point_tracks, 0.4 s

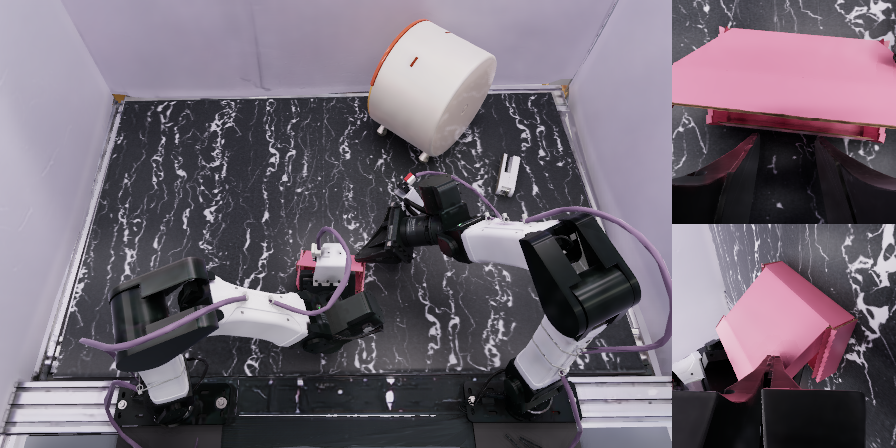R 53 56 976, -84 11 54, 52 46 72, 0. L -18 136 990, -1 -42 91, 100 2 2, 48. Camera 946, 0 -51 -86
0: (420.6, 247.7, 0.912)
1: (360.6, 250.5, 0.969)
2: (365.6, 254.8, 0.983)
10: (326.5, 331.0, 0.881)
11: (344.3, 293.7, 0.990)
12: (309.7, 293.1, 0.989)

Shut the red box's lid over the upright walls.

0: (420.3, 246.8, 0.911)
1: (360.1, 249.1, 0.967)
2: (365.0, 253.3, 0.982)
10: (327.7, 330.4, 0.880)
11: (345.7, 293.2, 0.989)
12: (311.0, 292.7, 0.988)
